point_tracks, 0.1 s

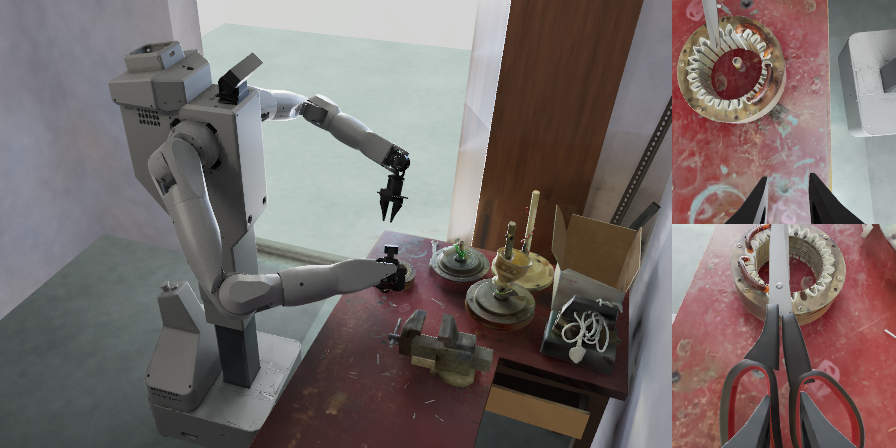R 174 188 1912, 13 25 96, 98 9 -15, 18. L 188 -19 2146, -20 98 5, -92 -21 33, 25. Base. Camera 1365, 0 -83 -56
0: (388.3, 275.9, 1.797)
1: (384.0, 281.4, 1.915)
2: (395.7, 282.6, 1.909)
10: (394.6, 186.3, 2.139)
11: (382.0, 217.5, 2.153)
12: (393.7, 220.0, 2.138)
base: (0.000, 0.000, 0.000)

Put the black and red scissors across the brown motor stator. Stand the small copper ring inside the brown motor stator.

0: (392.5, 273.2, 1.817)
1: (388.8, 279.3, 1.934)
2: (396.4, 279.9, 1.931)
10: (392.8, 181.0, 2.163)
11: (380.9, 212.2, 2.170)
12: (392.9, 214.3, 2.158)
